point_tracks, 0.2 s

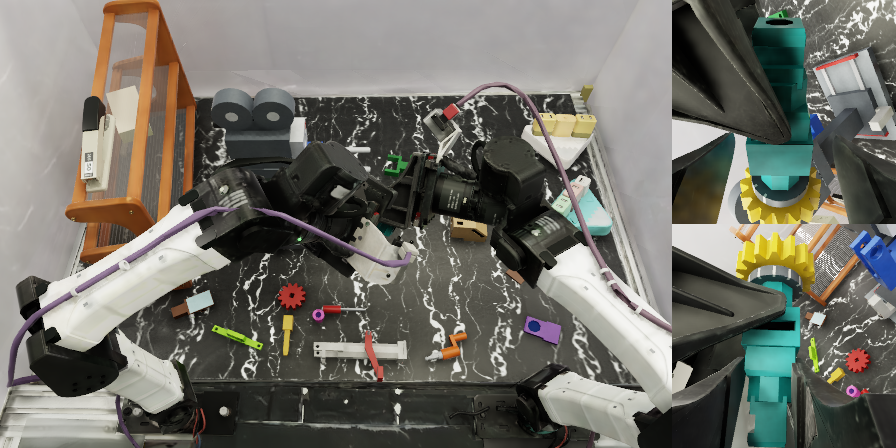R 47 -28 718, -93 -21 30, 34 -17 93, 34. L 16 -32 721, 53 -5 85, -43 85 31, 73. Camera 921, -4 -52 -85
0: (453.7, 222.6, 0.682)
1: (363.7, 207.2, 0.693)
2: (374.3, 202.1, 0.743)
10: (297.3, 202.4, 0.619)
11: (333.3, 229.3, 0.735)
12: (361.7, 172.8, 0.706)

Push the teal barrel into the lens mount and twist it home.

0: (453.7, 222.6, 0.682)
1: (367.2, 205.4, 0.708)
2: (371.1, 203.5, 0.727)
10: (300.1, 201.7, 0.621)
11: (335.5, 230.3, 0.736)
12: (365.8, 174.7, 0.707)
